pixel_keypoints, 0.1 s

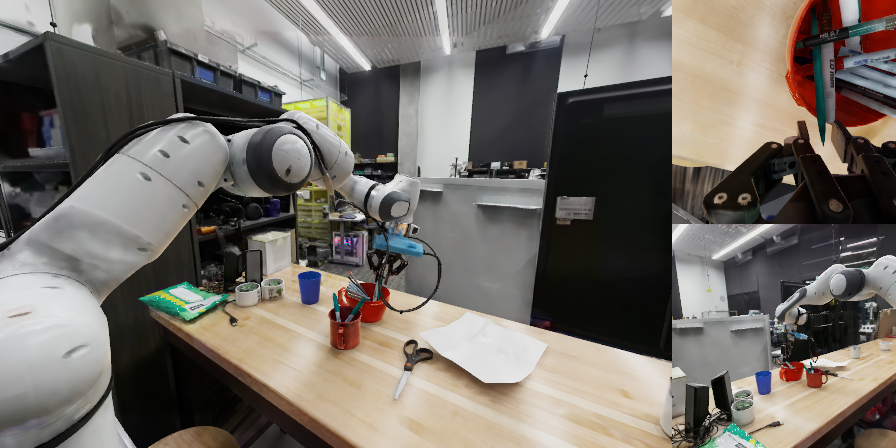R 149 182 881, -17 93 32, -97 -21 8, 28. Camera 447, -1 -98 -19

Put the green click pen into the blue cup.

R554532497550583499539579498
